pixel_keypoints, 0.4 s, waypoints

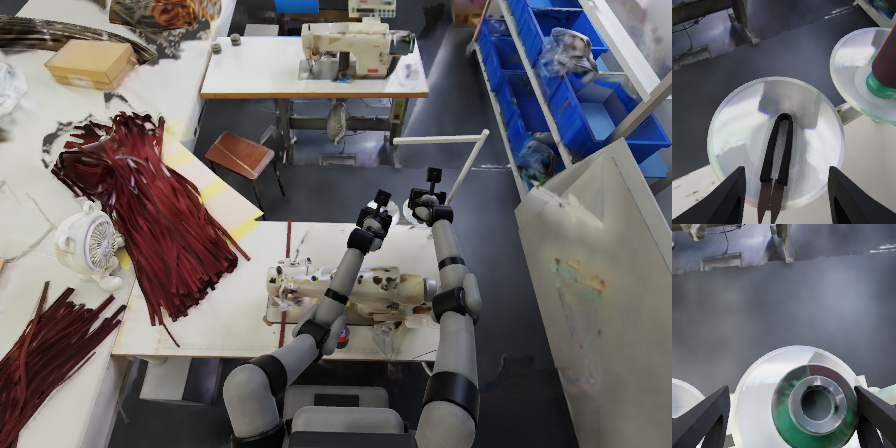R 296 -95 1191, 9 -31 95, 99 14 -5, 66. L 149 -30 1179, 36 -31 88, 89 39 -23, 44. Camera 1270, 2 -50 -87

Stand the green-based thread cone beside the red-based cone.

R595475502576458503604465501 L535504500554493499535480501
